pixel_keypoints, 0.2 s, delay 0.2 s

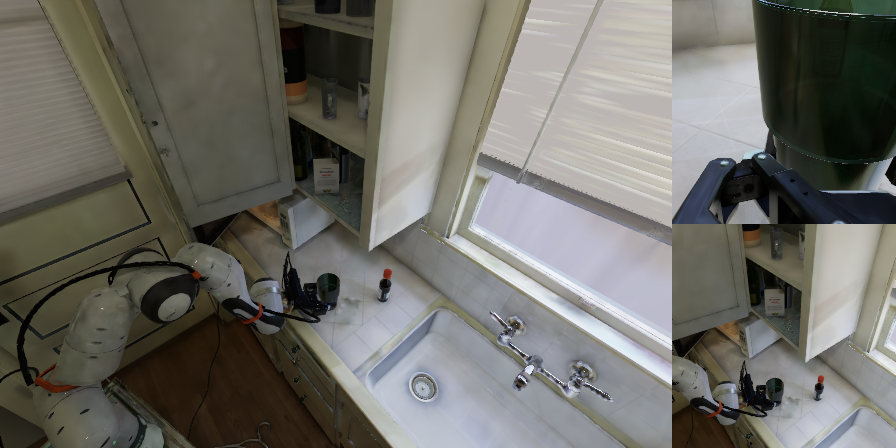R -18 287 1220, 92 0 40, 31 63 -71, 71. Camera 1074, 0 -75 -66

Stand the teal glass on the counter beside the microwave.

R467613499494601488498617511
